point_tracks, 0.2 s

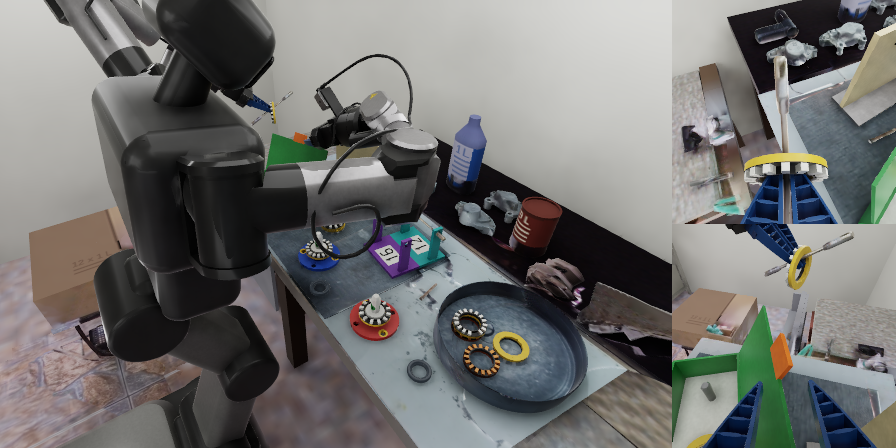R -61 -227 1075, -62 -4 79, 69 -50 52, 36. L -194 -337 1191, 80 36 48, 20 60 -78, 5. Camera 659, 0 -79 -62
0: (341.2, 132.8, 0.981)
1: (305.3, 143.1, 1.061)
2: (320.5, 134.9, 1.090)
10: (232.8, 88.4, 1.133)
11: (270.6, 111.4, 1.181)
12: (270.0, 108.2, 1.200)

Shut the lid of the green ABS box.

0: (338.4, 132.8, 0.987)
1: (303.0, 143.1, 1.067)
2: (318.1, 134.9, 1.096)
10: (232.8, 88.4, 1.133)
11: (270.6, 111.0, 1.183)
12: (270.1, 108.4, 1.198)
